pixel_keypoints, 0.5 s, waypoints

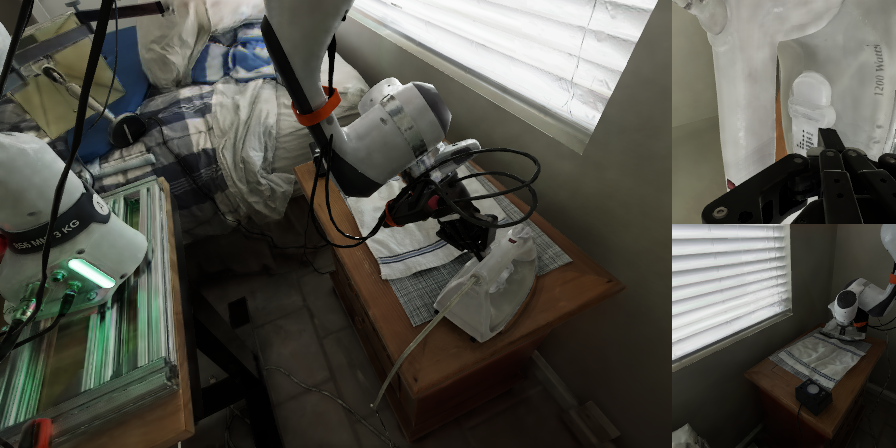R 261 64 568, 57 81 10, -36 13 92, 0. Camera 832, -15 -66 -73

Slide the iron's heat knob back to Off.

R609471492651556489640557497
